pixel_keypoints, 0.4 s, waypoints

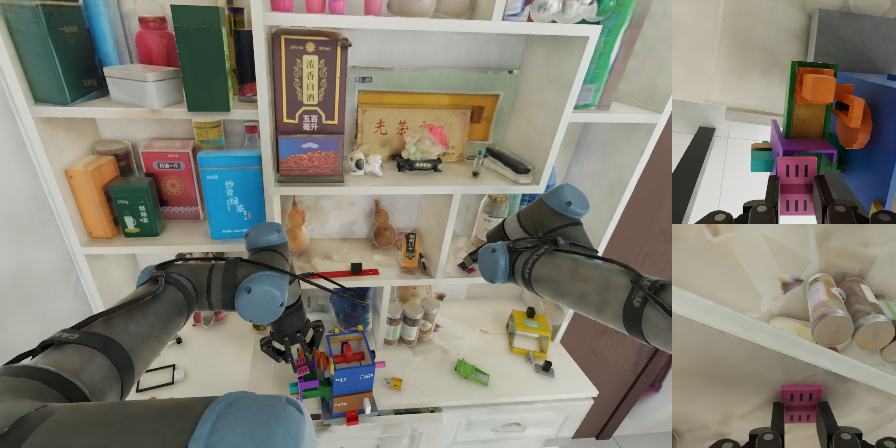R 346 104 943, -34 50 80, -82 25 -51, 25. L -75 297 769, 17 89 43, 95 -27 16, 25. Camera 817, 3 -87 -50

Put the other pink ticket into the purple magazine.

R663528500633557493629561507 L459643504476708496467711503
